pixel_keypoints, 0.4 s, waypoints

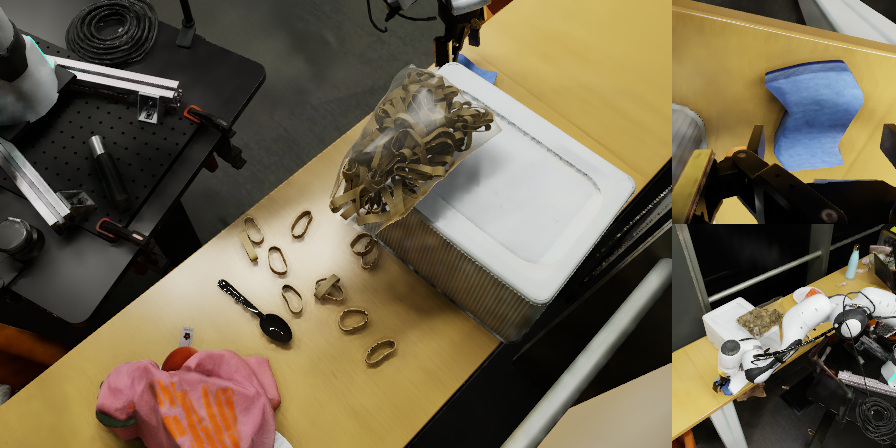R 247 -315 1126, 24 55 80, 54 -76 36, 89. Camera 900, 1 -45 -89

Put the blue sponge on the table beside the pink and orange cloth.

R622203522613305521639250520
